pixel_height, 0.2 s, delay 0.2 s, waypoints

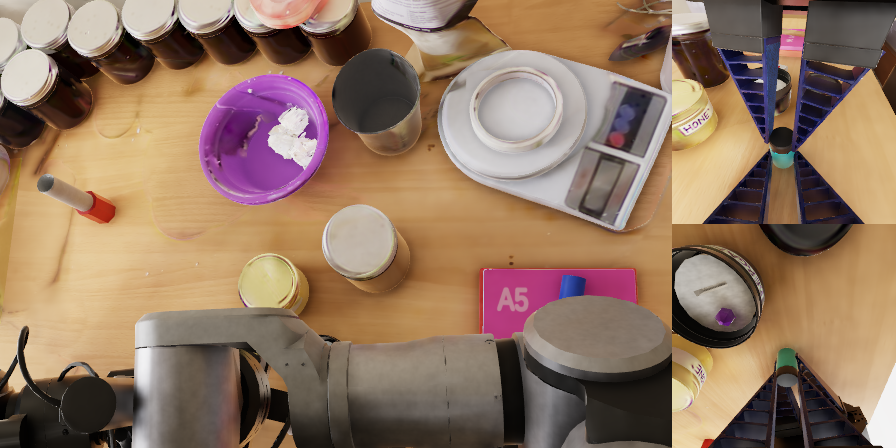R -309 702 33, -20 98 5, -23 0 -97, 22. L -317 727 33, 93 34 11, 12 0 -99, 22. Camera 740, -27 92 28, 96 28 0

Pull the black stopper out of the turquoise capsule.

R244397037500500500478 L247398013500500500478
